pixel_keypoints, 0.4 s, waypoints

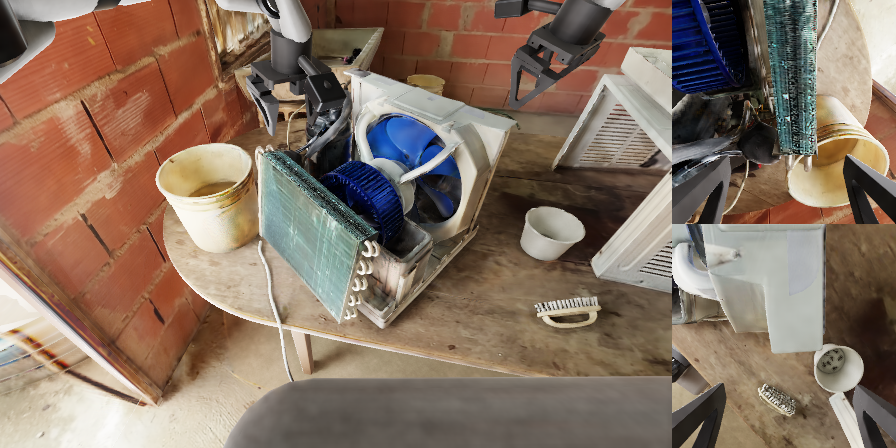R 306 -208 523, -11 54 83, 75 -51 43, 80. L -73 -166 544, -10 69 72, -82 36 -45, 71. Base. Camera 612, -2 -70 -71

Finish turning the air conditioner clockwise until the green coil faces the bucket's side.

R748181500675321498709287502 L456232500430360498480340502 B501479519
